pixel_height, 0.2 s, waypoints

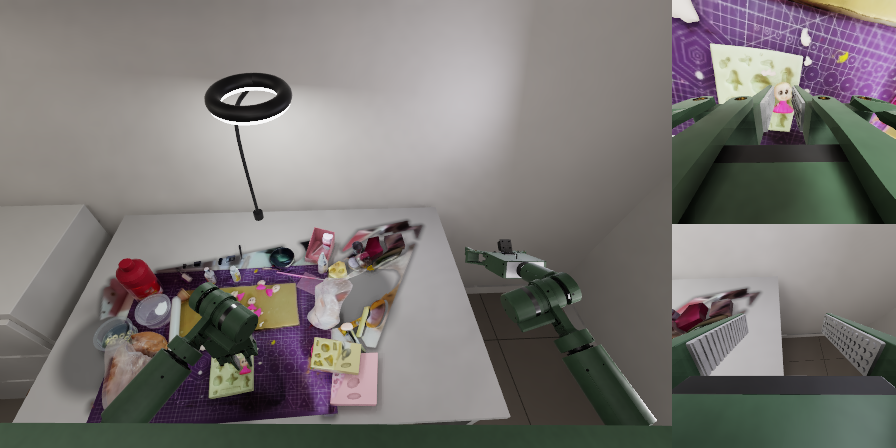R 428 732 556, 3 66 75, 100 -2 -2, 85. L -234 868 290, 0 100 0, 95 0 31, 22. Base. Camera 905, 1 74 67, 100 -1 0

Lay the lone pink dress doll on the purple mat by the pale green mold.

R483251174 L248368038500510500497 B500500500
